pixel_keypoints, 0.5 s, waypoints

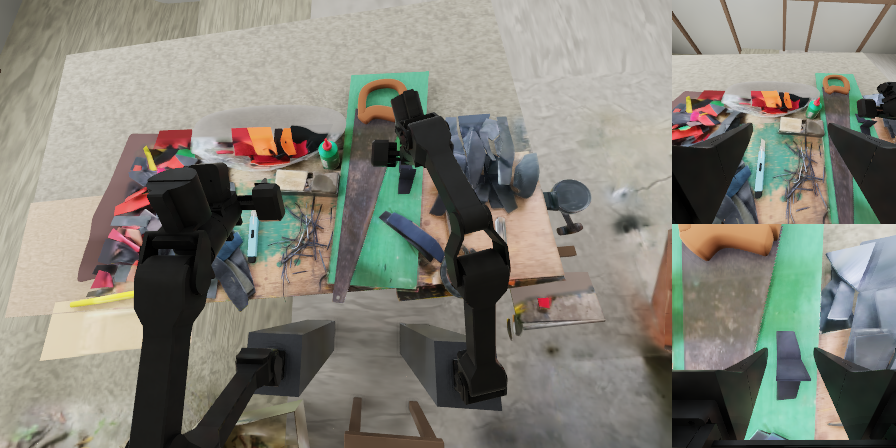R 189 -169 780, 14 -5 99, 99 6 -14, 53. L -176 -73 555, 8 -58 81, 99 -3 -12, 85. Camera 778, -10 -27 -96

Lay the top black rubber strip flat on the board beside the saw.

R576403550555412542586414542 L380497500434440499379443500
